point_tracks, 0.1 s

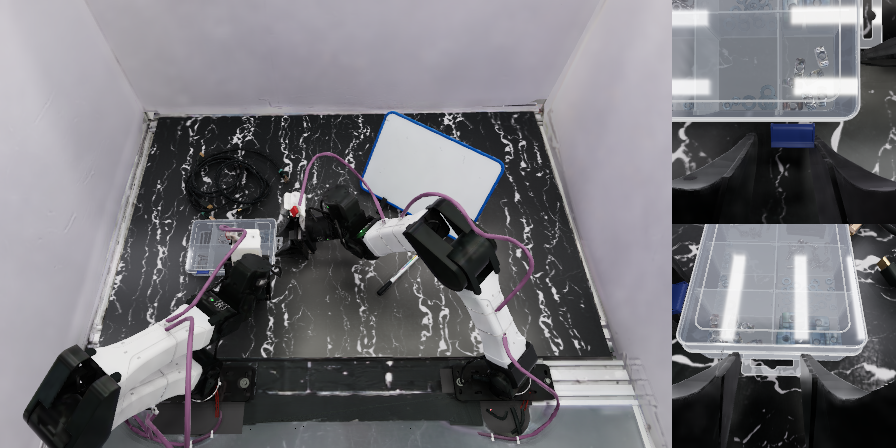R -130 44 1037, -97 15 21, -2 -86 52, 42. L -187 123 1002, -3 -35 94, 100 -1 3, 38. Camera 957, -1 -51 -86
0: (329.7, 235.4, 1.011)
1: (279.4, 254.6, 1.021)
2: (280.6, 231.4, 1.053)
10: (244.5, 306.6, 0.890)
11: (266.0, 278.7, 1.003)
12: (239.9, 279.0, 1.001)

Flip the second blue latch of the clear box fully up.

0: (329.7, 235.4, 1.012)
1: (279.6, 252.4, 1.024)
2: (280.6, 233.5, 1.050)
10: (245.9, 303.5, 0.888)
11: (268.6, 275.1, 1.000)
12: (242.5, 275.1, 0.999)
